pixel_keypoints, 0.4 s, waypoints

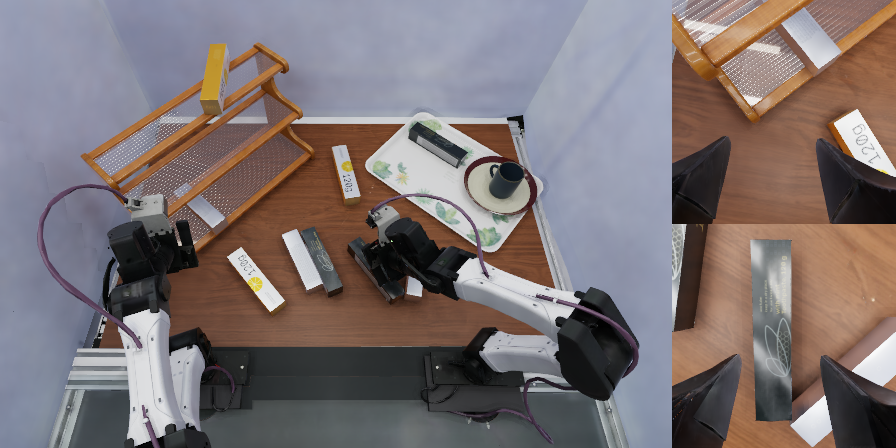R 112 88 952, -39 -13 91, 82 -51 28, 66. L -354 51 879, -15 -42 90, 98 -15 10, 69. Camera 966, 1 -49 -87

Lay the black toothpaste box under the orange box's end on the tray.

R571569503527561499554534499 L325580500360531501315541500
